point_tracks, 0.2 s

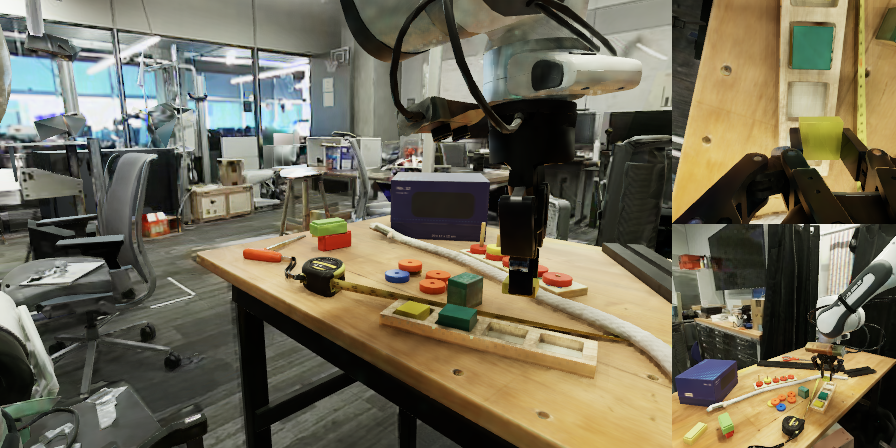R 187 54 427, 2 98 18, 53 -16 83, 29. Camera 220, -1 -98 -21
0: (530.0, 156.5, 0.406)
1: (518.2, 284.4, 0.407)
2: (526.4, 271.5, 0.448)

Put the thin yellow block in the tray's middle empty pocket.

0: (521.9, 176.1, 0.406)
1: (510.3, 298.0, 0.423)
2: (514.0, 291.7, 0.440)
